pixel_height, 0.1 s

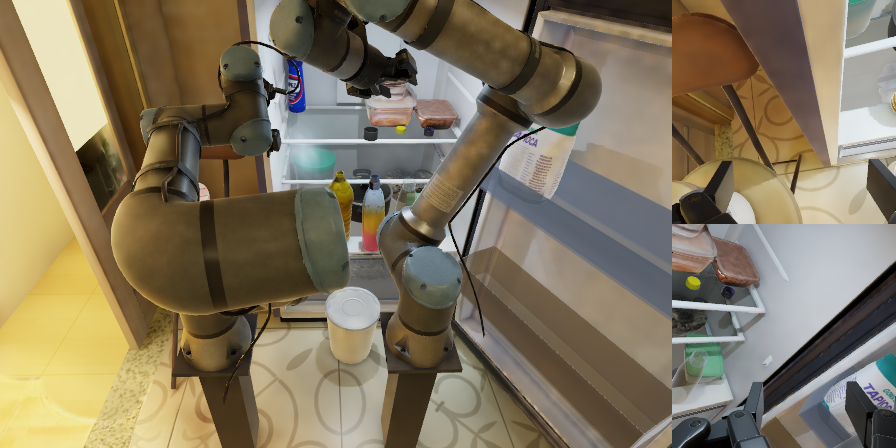R 136 261 816, 65 46 60, 74 -56 -37, 57. L -209 464 926, -12 84 53, 97 20 -10, 88. Camera 878, 1 60 80, 100 -2 0

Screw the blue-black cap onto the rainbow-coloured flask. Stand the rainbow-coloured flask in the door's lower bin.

R400090609495504498499 L256155401501502501500
